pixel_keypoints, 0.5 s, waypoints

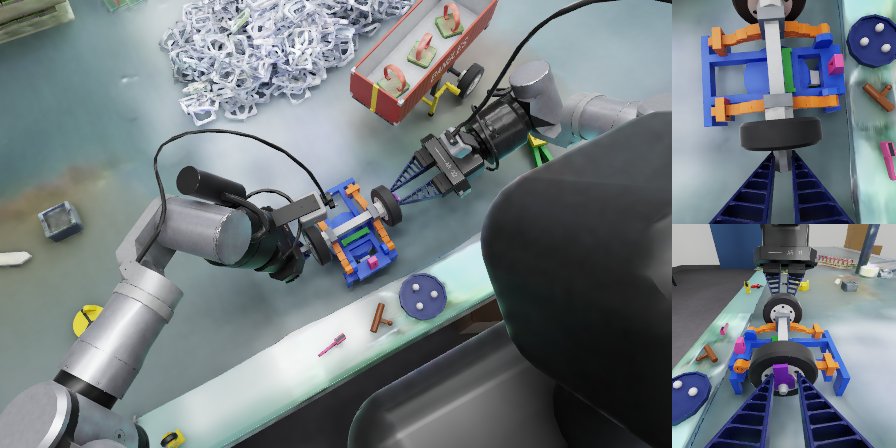R 108 -50 900, -84 54 5, -51 -81 29, 25. L -55 46 876, 46 13 88, 44 83 -35, 17. Camera 918, 0 -35 -94

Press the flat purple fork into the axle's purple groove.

R619402500569475499555441500 L426530500474561496461520503
